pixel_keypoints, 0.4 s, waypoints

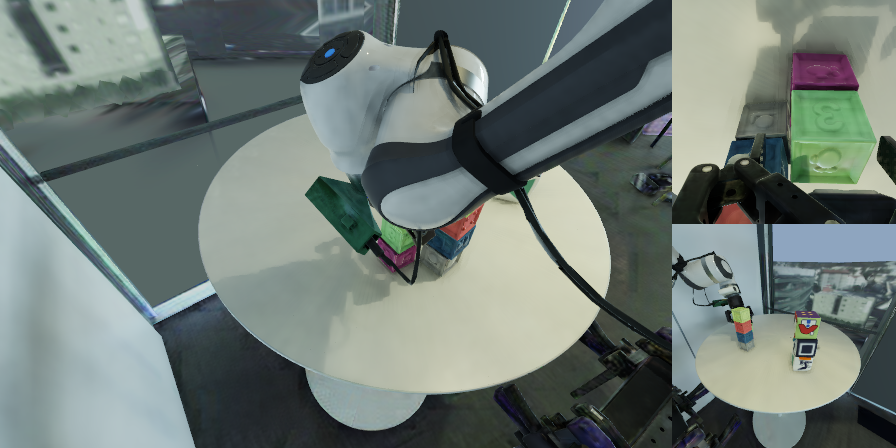R 121 5 581, 36 49 79, -53 -59 61, 88. Camera 518, -2 -69 -72

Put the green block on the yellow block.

R550450508576524533553490486
